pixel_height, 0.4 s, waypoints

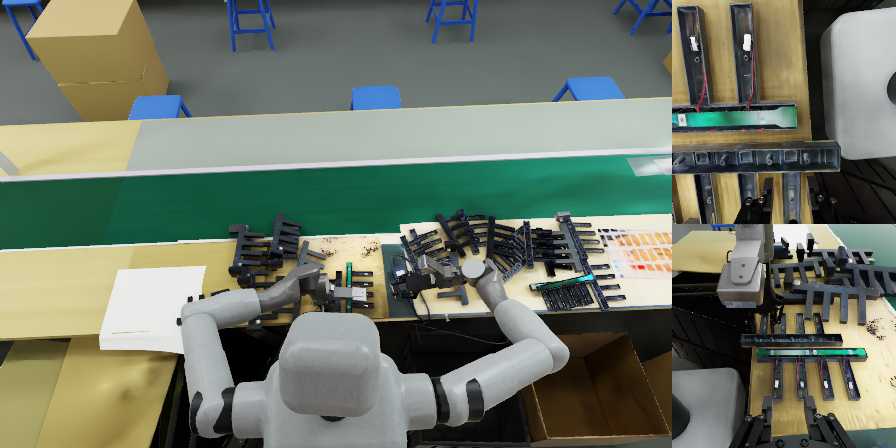R 171 1212 546, -89 45 0, 1 3 100, 28. L -49 1316 504, 14 99 0, -3 1 -100, 30. Camera 1333, -2 83 55, 100 2 0

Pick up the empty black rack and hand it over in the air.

R395288121500500500501 L329314013500500500474
